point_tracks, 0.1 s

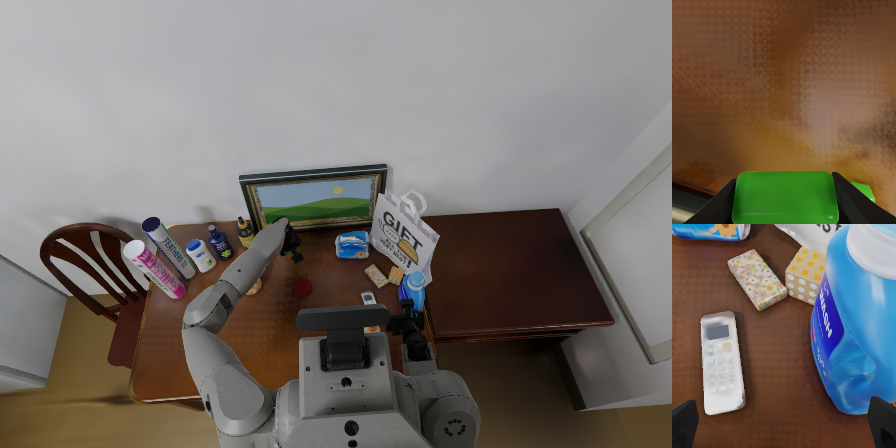R 241 330 1335, -6 -29 95, 100 -6 5, 89. L -204 115 1561, -1 49 87, -83 48 -28, 47. Camera 1476, -2 -55 -83
0: (409.3, 331.8, 1.220)
1: (386.5, 314.0, 1.332)
2: (415.6, 312.0, 1.337)
10: (285.8, 237.9, 1.456)
11: (282.1, 254.4, 1.552)
12: (295.6, 246.7, 1.570)

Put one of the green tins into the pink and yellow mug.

10: (276.7, 235.0, 1.441)
11: (278.2, 255.1, 1.527)
12: (287.9, 247.4, 1.546)
